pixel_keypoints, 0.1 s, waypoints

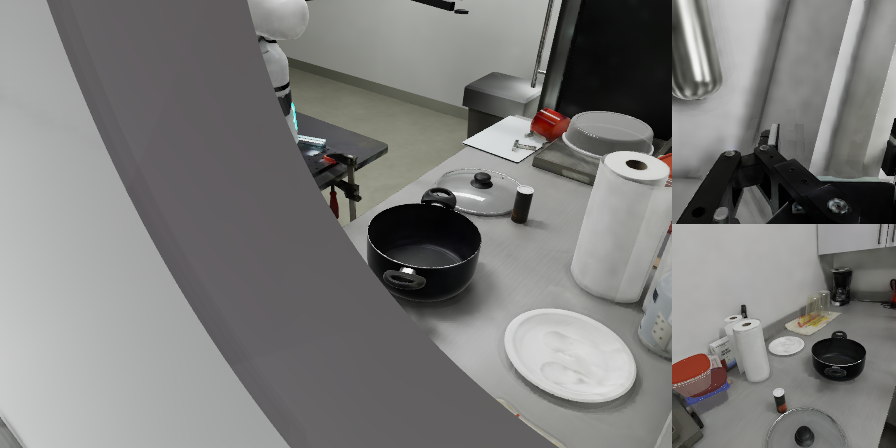R -333 177 1286, 1 49 87, 41 -80 44, 73. Camera 781, 0 -83 -56

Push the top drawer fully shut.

R333578469329648452347604464
